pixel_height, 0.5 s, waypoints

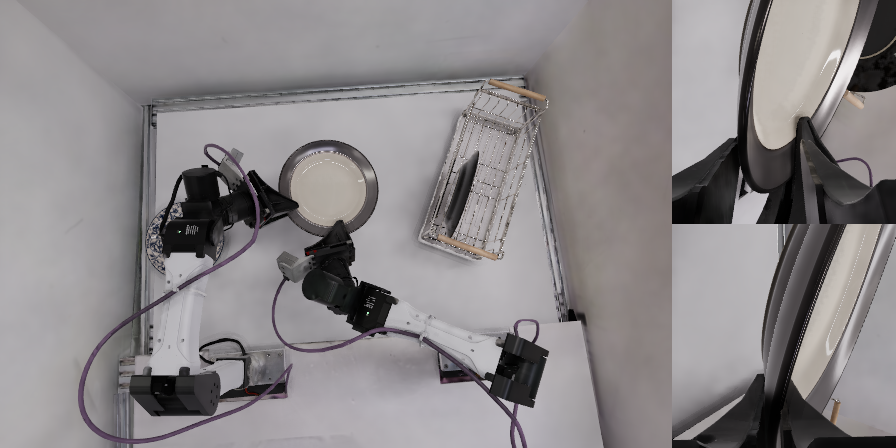R 3 799 134, -26 47 85, -2 -88 48, 6. L -105 760 172, 69 58 43, 53 -81 25, 32. Camera 1031, 0 98 17, 100 0 0

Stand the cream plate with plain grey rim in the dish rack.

R350220266498514507494 L261223272498507529499
